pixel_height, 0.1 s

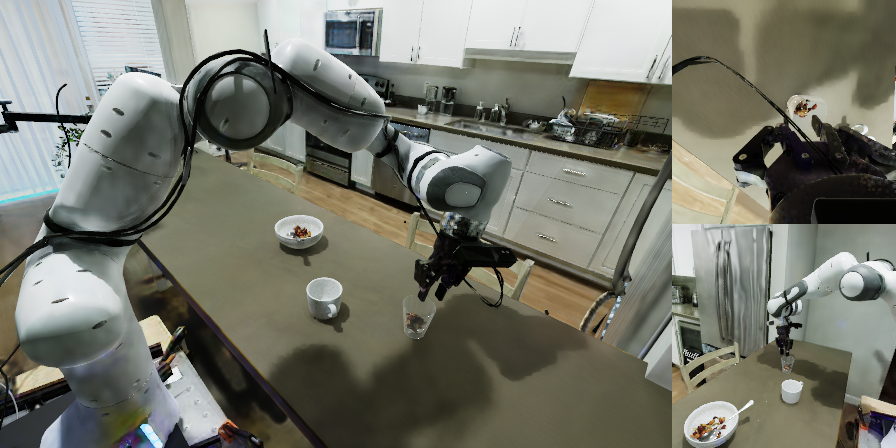R 234 512 586, -20 98 -7, -93 -21 -31, 45. Camera 617, 1 49 87, 100 -2 0

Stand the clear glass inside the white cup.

R432300090502500497499
